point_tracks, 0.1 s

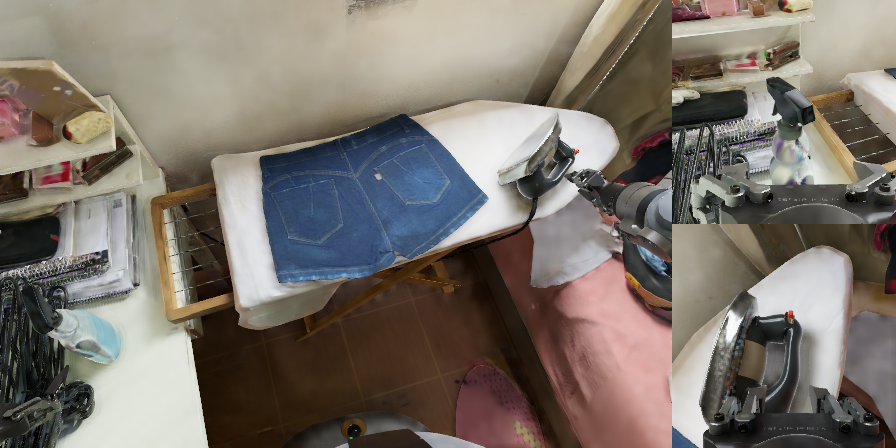R 491 -83 924, -3 -27 96, 73 65 21, 42. L -478 223 716, 2 -54 84, 100 2 -1, 103. Camera 891, 0 -43 -90
0: (611.1, 195.5, 0.808)
1: (565.2, 173.3, 0.918)
2: (584.0, 193.7, 0.930)
10: (-15.1, 434.3, 0.615)
11: (74.6, 365.2, 0.715)
12: (-2.3, 363.2, 0.717)

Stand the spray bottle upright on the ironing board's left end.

0: (610.3, 193.9, 0.814)
1: (565.7, 172.3, 0.923)
2: (583.7, 192.9, 0.936)
10: (-14.7, 434.5, 0.617)
11: (74.5, 365.5, 0.718)
12: (-2.1, 363.7, 0.719)
